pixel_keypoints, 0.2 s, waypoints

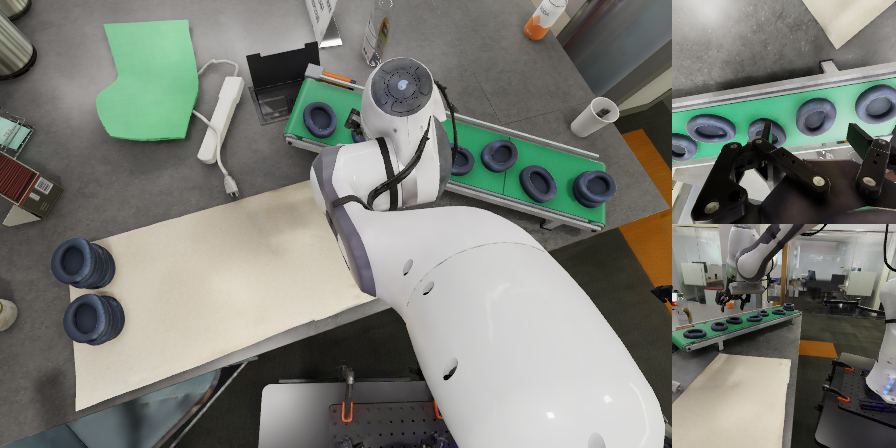R 92 -173 728, 5 -5 100, -90 -44 2, 88. Camera 818, 9 -32 -94

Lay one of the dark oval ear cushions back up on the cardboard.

R524342554553367537509334544
